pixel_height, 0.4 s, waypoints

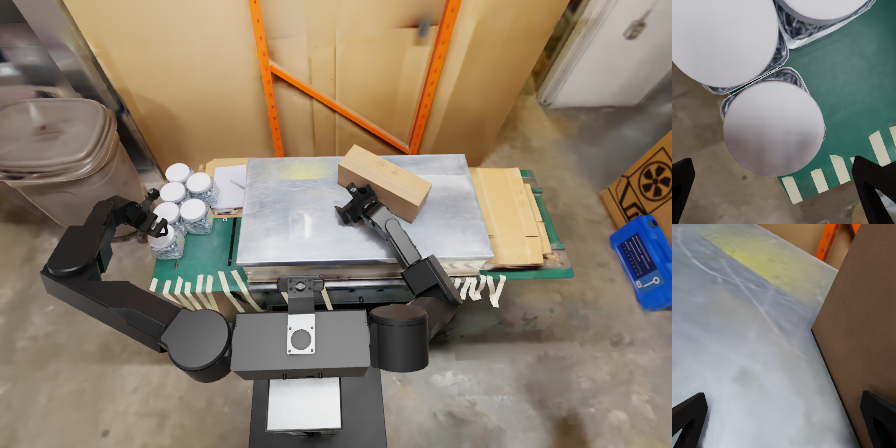R 57 1056 740, -52 48 71, 73 -18 66, 98. L -606 1086 637, 8 98 17, 92 -1 -40, 100. Camera 1254, 1 86 52, 100 -2 0

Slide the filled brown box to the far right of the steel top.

R358195196499507498502 L153227169501500500500
